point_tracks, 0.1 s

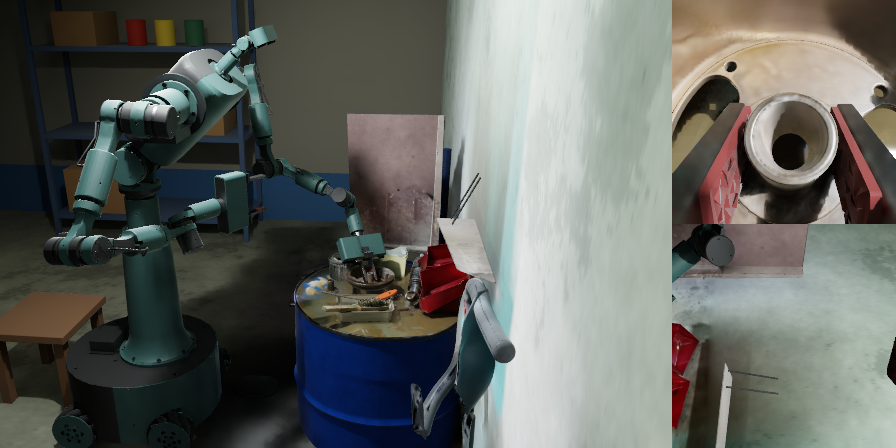R -211 -87 1710, 65 -26 72, -2 -94 -34, 85. L 112 176 1994, 25 91 -33, -92 12 -37, 25. Camera 910, 0 -94 -34
0: (228.1, 203.3, 1.624)
1: (262.1, 210.8, 1.728)
2: (260.0, 174.9, 1.692)
10: (360.5, 244.0, 2.034)
11: (363.8, 278.8, 1.986)
12: (376.1, 276.8, 2.002)

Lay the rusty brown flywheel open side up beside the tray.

0: (228.1, 203.3, 1.624)
1: (262.2, 210.9, 1.728)
2: (260.0, 174.8, 1.692)
10: (360.0, 247.3, 2.048)
11: (367.4, 281.4, 2.007)
12: (372.8, 280.3, 2.015)
